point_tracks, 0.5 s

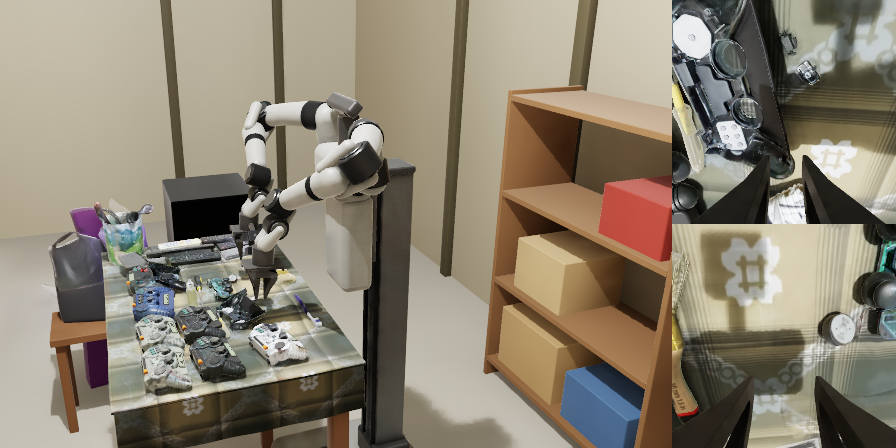R -263 97 1946, -7 95 32, -95 4 -32, 39. L -196 185 1699, -9 95 31, 93 -3 38, 20. Base. Camera 830, 0 -94 -34
0: (248.9, 218.2, 1.908)
1: (257.6, 255.8, 1.956)
2: (238.3, 256.9, 1.937)
10: (263.3, 252.0, 1.662)
11: (268.1, 294.4, 1.706)
12: (253.2, 295.5, 1.691)
base: (0.000, 0.000, 0.000)

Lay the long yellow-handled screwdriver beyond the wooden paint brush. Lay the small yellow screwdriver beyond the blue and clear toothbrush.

0: (211.9, 221.1, 1.878)
1: (216.9, 259.9, 1.923)
2: (198.6, 259.3, 1.904)
10: (232.2, 258.4, 1.623)
11: (235.6, 302.3, 1.665)
12: (219.9, 302.8, 1.649)
base: (0.000, 0.000, -0.001)
